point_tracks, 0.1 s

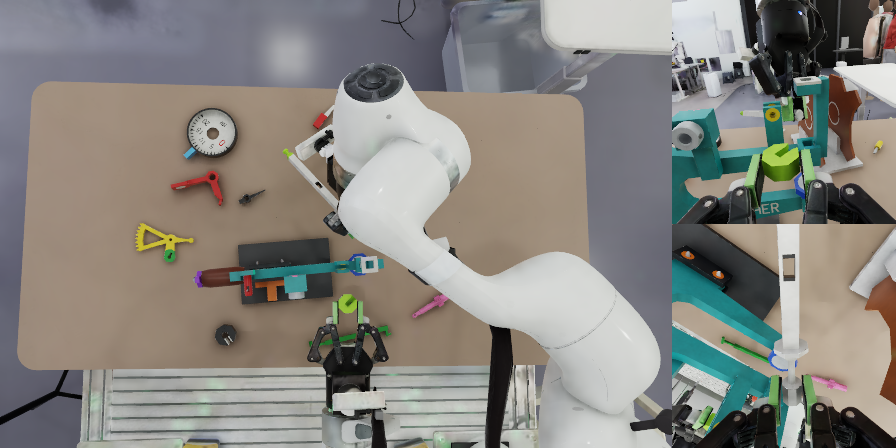R 36 3 843, -2 48 88, 75 -57 33, 17. L 20 143 821, 0 -100 9, 100 0 3, 31. Camera 1020, 6 -8 -99
0: (361.0, 188.1, 0.738)
1: (348.9, 231.7, 0.837)
2: (364.5, 219.5, 0.849)
10: (347.9, 379.4, 0.810)
11: (362.3, 307.5, 0.821)
12: (332.6, 307.7, 0.820)

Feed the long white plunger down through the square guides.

0: (371.3, 187.2, 0.716)
1: (359.1, 232.2, 0.814)
2: (368.3, 226.5, 0.821)
10: (340.8, 376.1, 0.820)
11: (351.7, 305.8, 0.831)
12: (339.9, 305.0, 0.830)
